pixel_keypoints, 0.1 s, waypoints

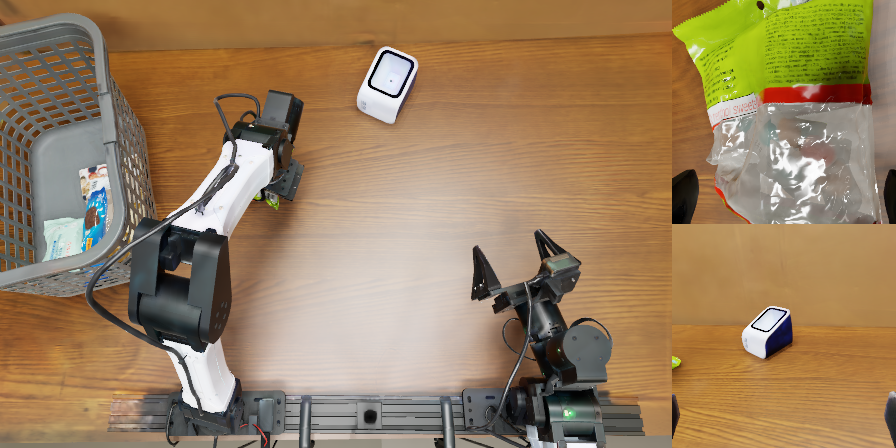R 264 33 740, -27 -90 35, 96 -24 15, 102. L -142 -90 913, -25 4 97, 91 33 23, 89. Camera 904, -3 -33 -95

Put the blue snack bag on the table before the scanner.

R705645500 L421386424446418437384384432
